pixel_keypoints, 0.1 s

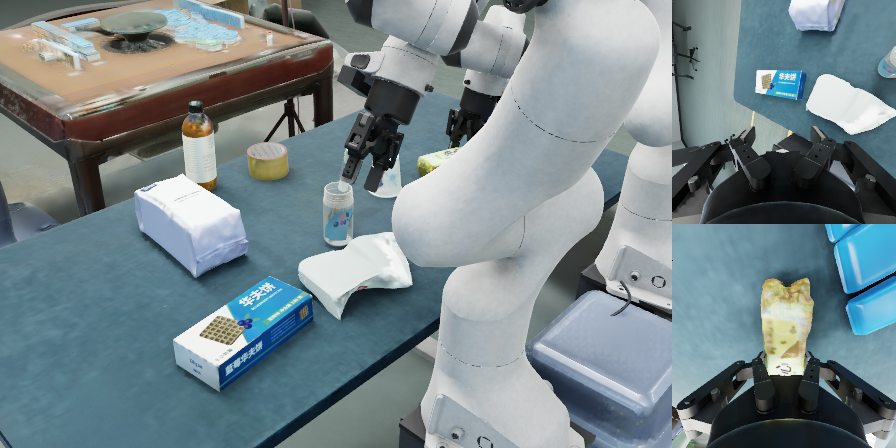R 280 -153 1640, -23 88 41, 47 47 -75, 49. L 37 -62 1112, -37 93 7, 41 9 91, 85. Camera 758, 0 -86 -52

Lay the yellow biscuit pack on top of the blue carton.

R637327505618399495625407513 L535324458521443469494439465
